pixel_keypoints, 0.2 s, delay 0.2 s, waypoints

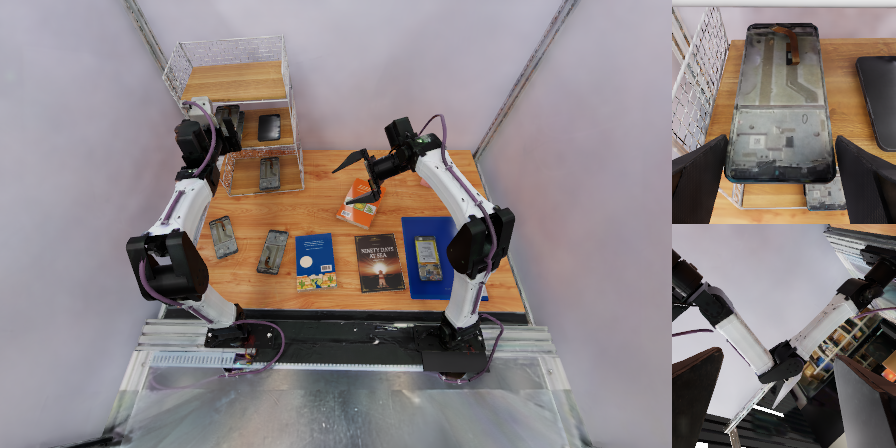R 23 -103 717, -87 29 41, 39 91 17, 83. L -348 -273 809, -9 -78 62, 100 -8 3, 76. Camera 864, -1 -51 -86

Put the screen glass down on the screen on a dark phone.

R550419500500414499516471502 L381401516401363513376366515
